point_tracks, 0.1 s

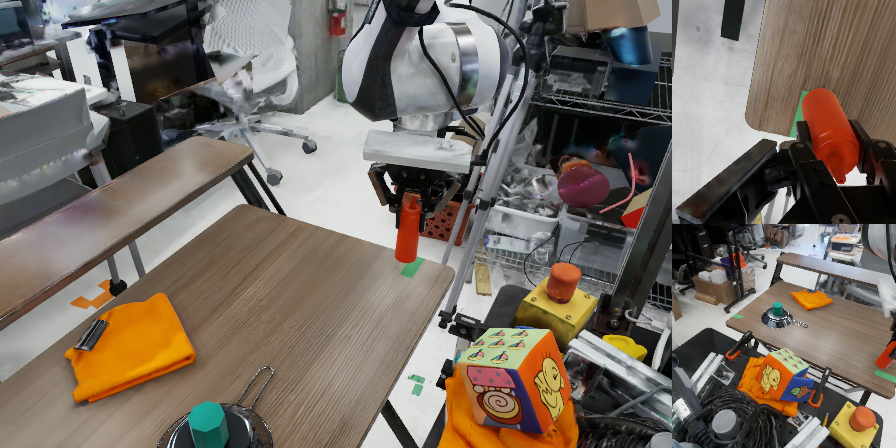R 115 -4 829, 0 82 57, -97 -14 21, 33. Camera 563, 0 -83 -55
0: (416.9, 151.5, 0.761)
1: (427.5, 223.8, 0.824)
2: (393.6, 218.9, 0.835)

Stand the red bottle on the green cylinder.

0: (390.8, 148.0, 0.679)
1: (393.5, 227.9, 0.743)
2: (379.3, 225.8, 0.747)
